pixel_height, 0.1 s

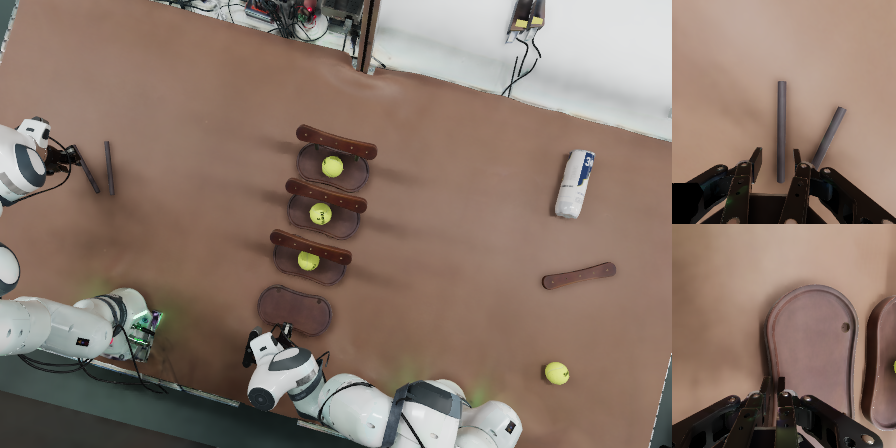R -142 1407 -255, 9 95 31, 25 -32 92, 10. L -814 1349 257, 1 100 -1, 87 0 50, 37. Camera 1436, 1 100 6, 100 -1 0

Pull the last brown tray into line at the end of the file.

R289330031499500501515 L073167076500500500499
